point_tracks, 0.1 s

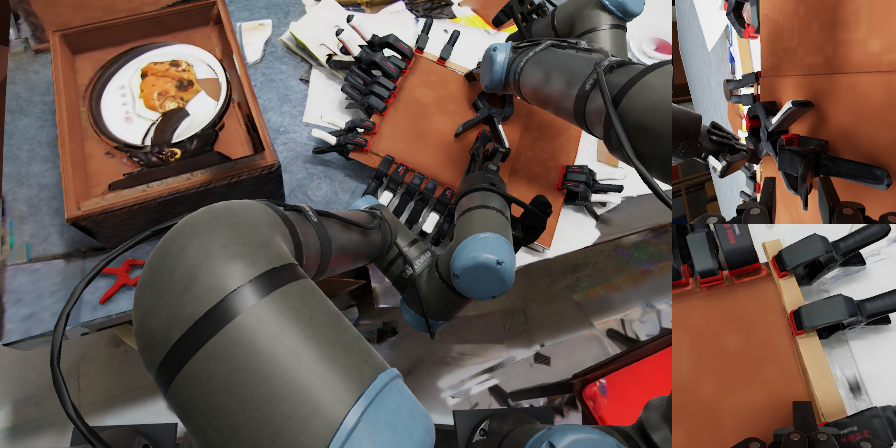R 291 -318 919, -47 7 88, 63 -67 39, 0. L 262 -114 766, 28 -55 79, -28 74 61, 31. Camera 768, 2 -41 -91
0: (518.9, 52.3, 0.814)
1: (469.1, 78.4, 0.915)
2: (473.8, 73.4, 0.923)
10: (481.8, 193.1, 0.672)
11: (475.8, 171.5, 0.782)
12: (489.6, 147.9, 0.750)

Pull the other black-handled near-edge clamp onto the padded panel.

0: (518.5, 53.6, 0.816)
1: (469.1, 79.8, 0.918)
2: (473.8, 74.8, 0.926)
10: (481.9, 197.1, 0.662)
11: (475.9, 174.4, 0.772)
12: (489.6, 151.0, 0.741)
